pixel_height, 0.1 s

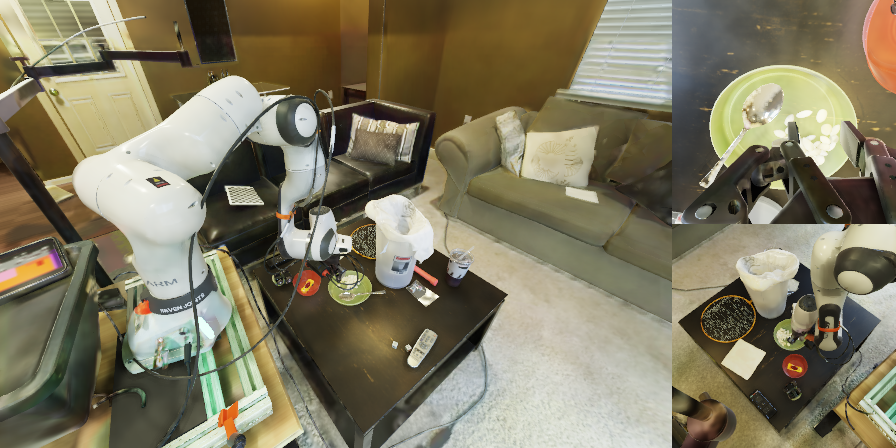R -25 812 751, 12 99 6, -65 3 76, 37. Camera 907, -2 59 81, 100 3 0

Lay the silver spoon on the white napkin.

R357279096505541494499
